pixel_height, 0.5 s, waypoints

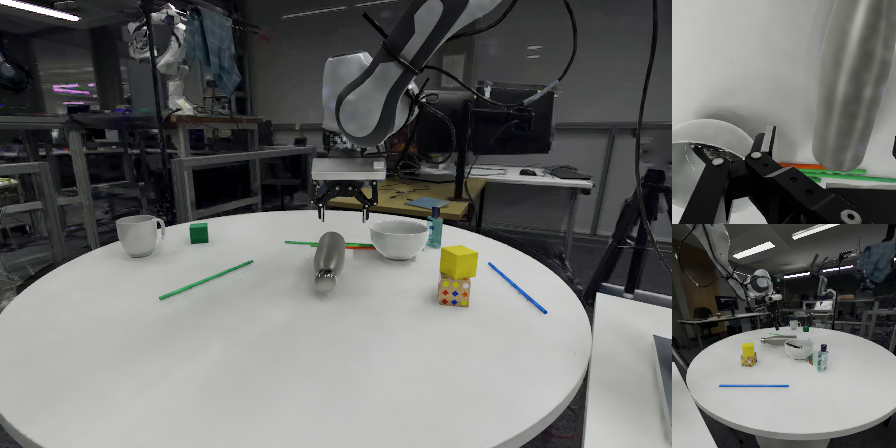R 19 201 784, 1 97 26, -100 0 5, 87. Camera 328, 0 26 97, 100 -1 0

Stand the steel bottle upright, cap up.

R327226132520499498501
